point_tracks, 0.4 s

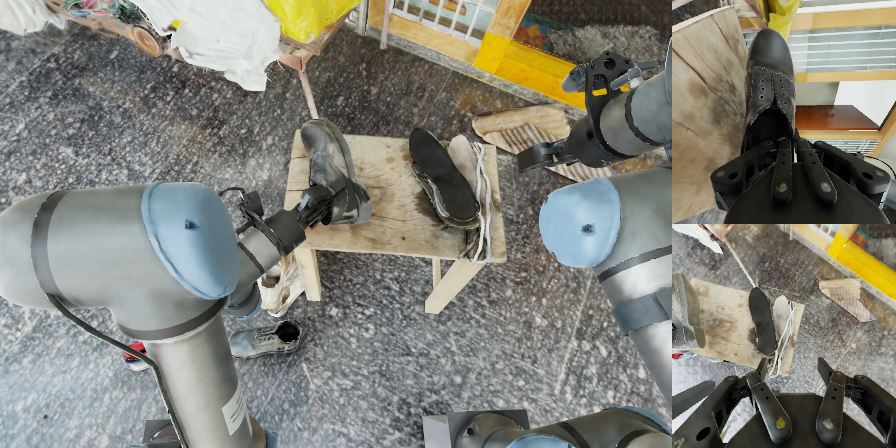R 345 -100 641, -6 10 99, 98 -16 7, 77. L 4 -72 754, 72 -62 33, 6 -41 -91, 7. Camera 1292, 1 -39 -92
0: (596.8, 140.6, 0.522)
1: (516.3, 167.8, 0.637)
2: (571.7, 159.2, 0.644)
10: (291.6, 225.3, 0.715)
11: (338.4, 183.8, 0.742)
12: (337.5, 190.7, 0.766)

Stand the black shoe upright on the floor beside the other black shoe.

0: (596.9, 140.7, 0.522)
1: (516.3, 168.0, 0.637)
2: (571.8, 159.3, 0.644)
10: (301.9, 247.3, 0.638)
11: (343.7, 200.2, 0.693)
12: (342.0, 206.8, 0.710)
